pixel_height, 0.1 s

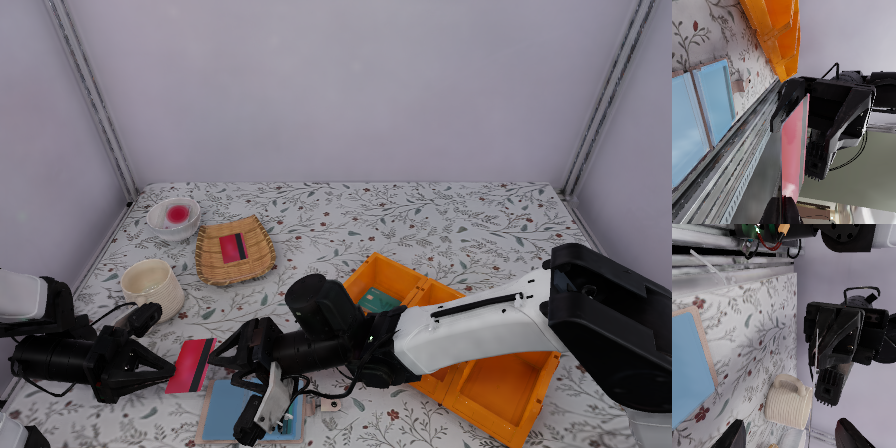R -162 540 323, -92 38 2, -38 -92 2, 53. L -251 545 321, 99 17 -4, 17 -99 1, 1. Camera 668, -1 65 76, 100 2 0

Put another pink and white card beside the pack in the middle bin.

R226362136500500505501 L165372123500500500499
